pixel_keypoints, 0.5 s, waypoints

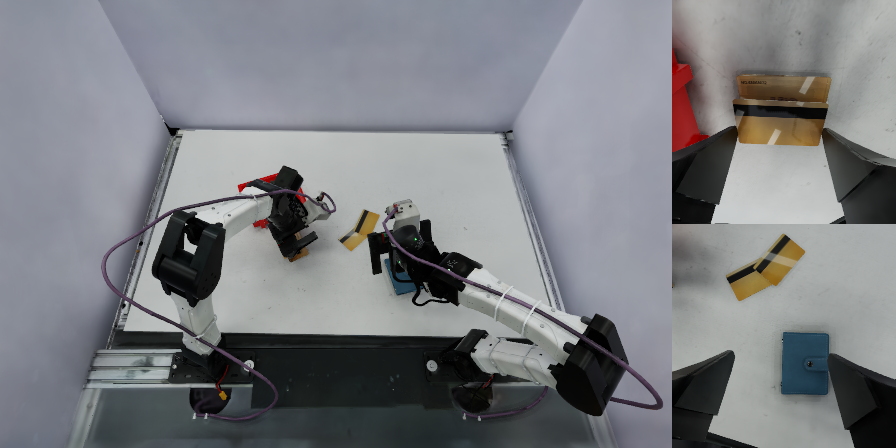R 142 65 910, -20 -32 93, 96 -23 13, 95. L -136 48 1032, 23 39 89, 45 77 -45, 85. Camera 946, 0 -51 -86

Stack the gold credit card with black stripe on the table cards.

R576572500535548500579531500 L437499506461546504448505503
